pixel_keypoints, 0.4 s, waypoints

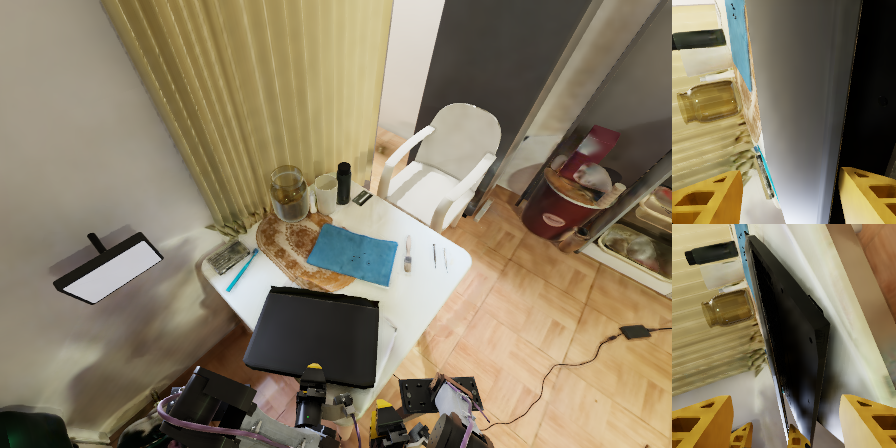R 104 455 695, -20 -53 82, -12 85 52, 49. L -54 386 731, 7 -45 89, -8 88 46, 46. Camera 888, 0 -63 -78

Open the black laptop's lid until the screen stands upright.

R560863500546766496540789503 L474799500484732495484712495
